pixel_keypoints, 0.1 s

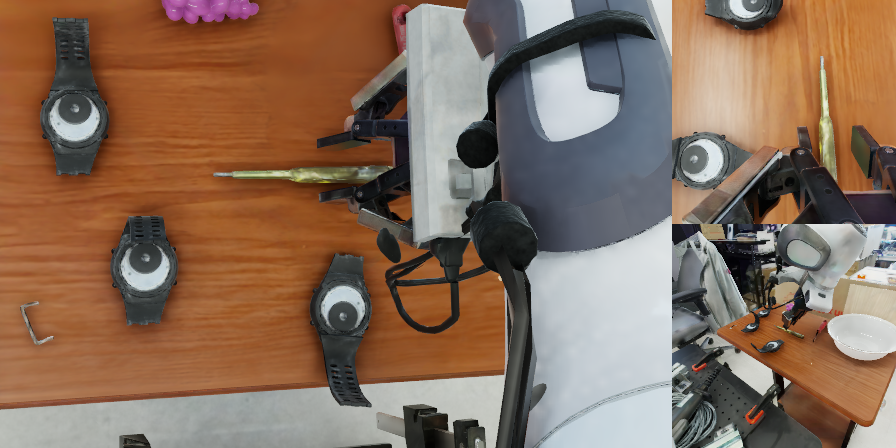R 0 -40 712, -73 12 67, -5 -99 12, 37. Camera 719, 27 -12 -96

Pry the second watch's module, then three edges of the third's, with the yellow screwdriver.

R625381523500470525497369523
